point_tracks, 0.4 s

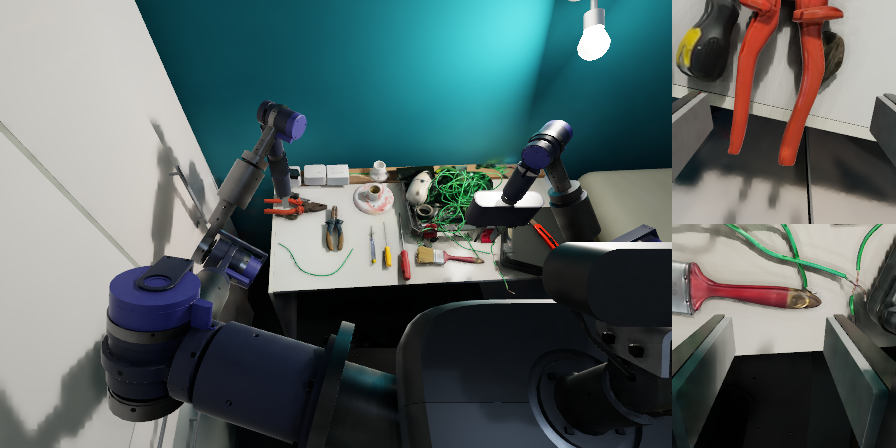R 405 35 968, 0 56 83, 100 0 0, 40. L -162 -90 1092, 0 56 83, 27 80 -54, 73. Camera 943, 0 -56 -83
0: (501.4, 210.8, 0.868)
1: (473.4, 236.8, 0.968)
2: (495.4, 236.9, 0.968)
10: (278.1, 168.1, 0.992)
11: (286.2, 206.6, 1.067)
12: (280.5, 183.8, 1.117)

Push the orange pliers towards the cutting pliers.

0: (502.2, 210.1, 0.869)
1: (474.2, 236.2, 0.968)
2: (495.7, 236.4, 0.968)
10: (269.2, 166.3, 0.995)
11: (275.2, 205.2, 1.068)
12: (275.1, 181.7, 1.120)
